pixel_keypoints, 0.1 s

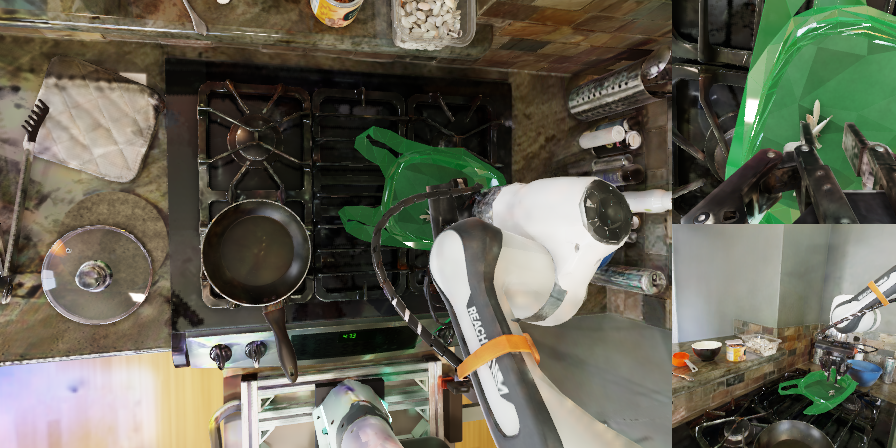R 205 -14 697, -21 0 98, -13 -99 -3, 28. Camera 770, 21 1 -98

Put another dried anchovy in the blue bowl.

R623490542592506535590476535
